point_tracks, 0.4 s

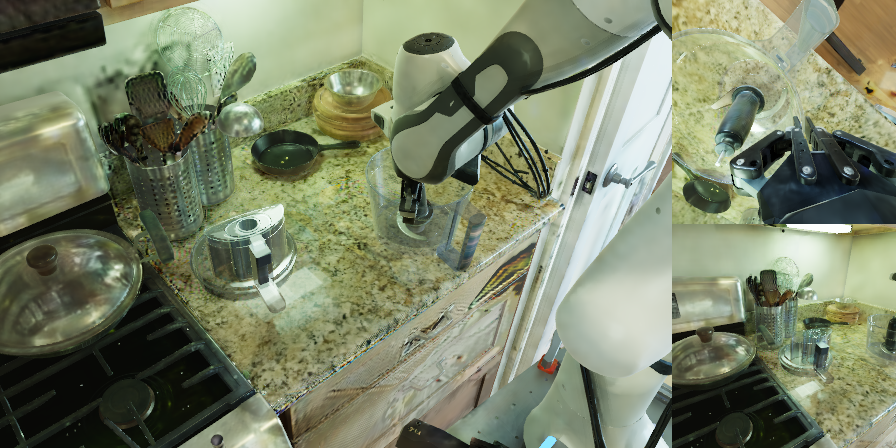R 131 -16 1039, 3 67 74, -23 73 -65, 12. Camera 797, 0 -75 -66
0: (414.7, 164.8, 0.950)
1: (410.9, 208.5, 1.050)
2: (408.3, 221.3, 1.029)

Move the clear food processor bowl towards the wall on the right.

0: (414.9, 164.5, 0.954)
1: (411.4, 210.5, 1.049)
2: (409.5, 218.5, 1.036)
